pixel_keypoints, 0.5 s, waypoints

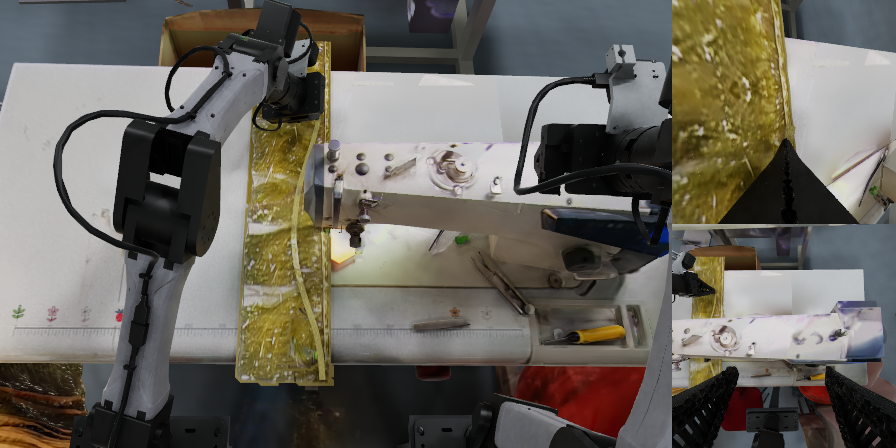R 266 -66 609, -3 -9 100, 100 3 3, 93. L -35 -189 960, 40 11 91, 92 -4 -40, 0. Camera 845, 4 -39 -92

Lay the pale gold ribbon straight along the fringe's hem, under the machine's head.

R808406500692406500798412500 L446298510484331510476333508
